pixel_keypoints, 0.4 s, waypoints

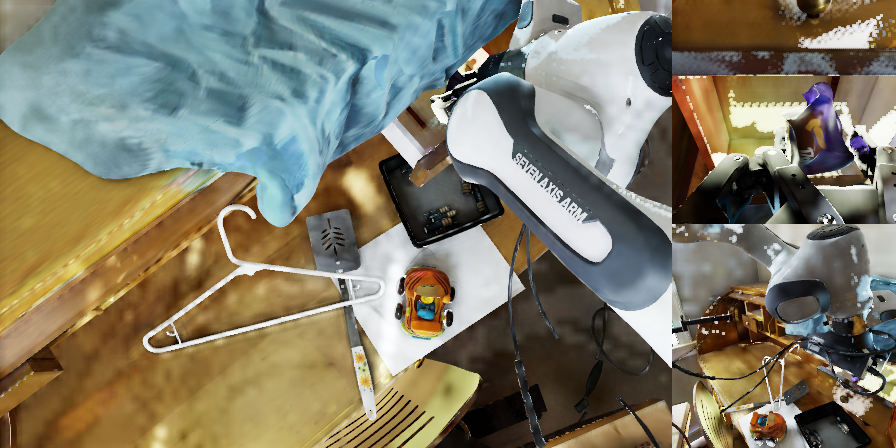R 166 -188 775, -32 -14 94, -77 61 -17, 45. Camera 968, 0 -23 -97

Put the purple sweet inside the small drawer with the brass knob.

R655293570616293555603309565
